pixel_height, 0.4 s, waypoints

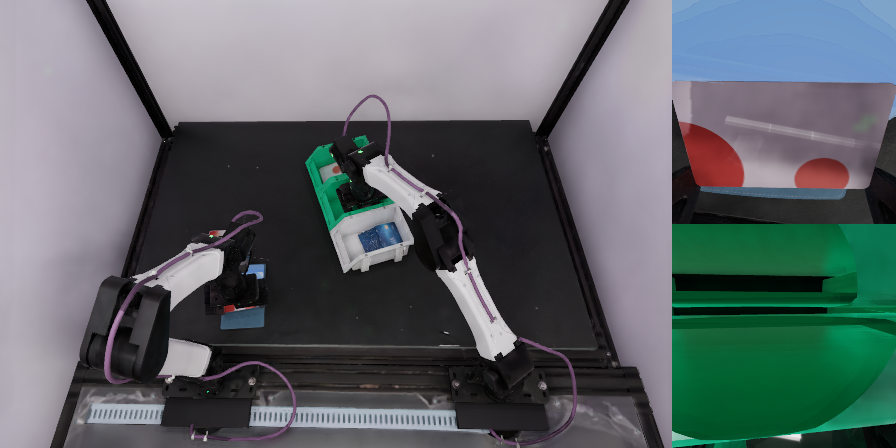R 52 945 634, 6 97 25, 94 -14 31, 71. L -241 938 338, 0 100 -9, 98 1 18, 85. Camera 970, -2 86 51, 100 2 0

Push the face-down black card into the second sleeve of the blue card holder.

R363201025500500500501 L242304032501507500497
